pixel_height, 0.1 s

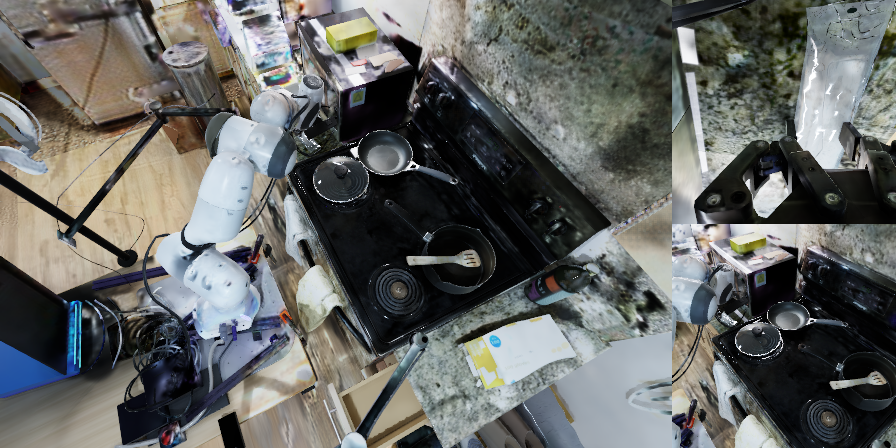R -139 1032 990, -18 95 25, -81 0 -59, 45. Camera 1045, 0 89 46, 100 0 0

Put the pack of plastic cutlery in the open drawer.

R304134007500499500460
